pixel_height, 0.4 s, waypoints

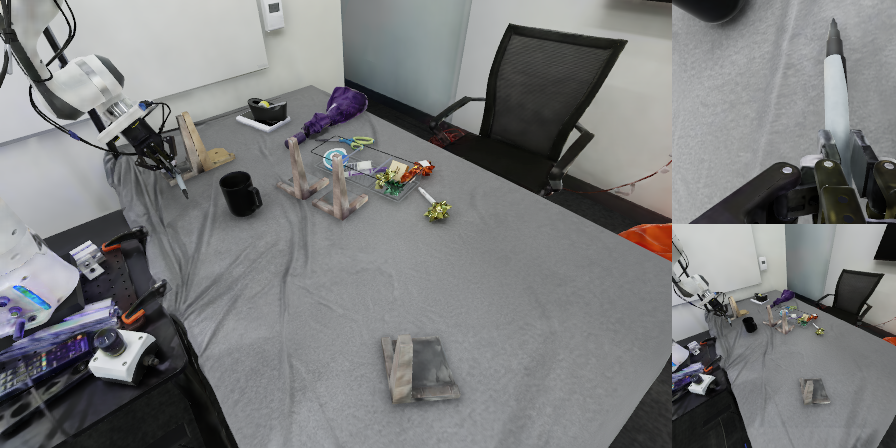R -505 534 836, 53 80 -28, -83 43 -35, 14. Camera 611, -4 68 74, 100 6 0

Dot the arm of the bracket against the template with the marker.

R173197044444453521486
